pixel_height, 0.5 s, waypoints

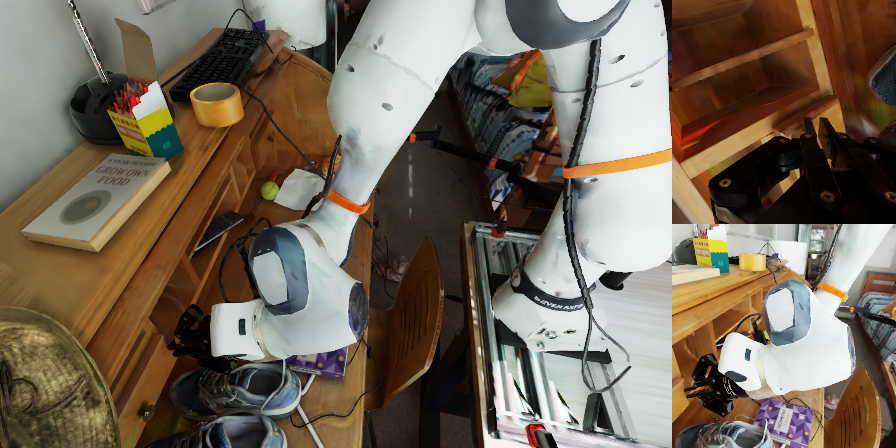R -265 545 238, -86 50 8, 44 81 -39, 12. Camera 925, 0 72 69, 100 0 0

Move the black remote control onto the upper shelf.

R251258372540543513550
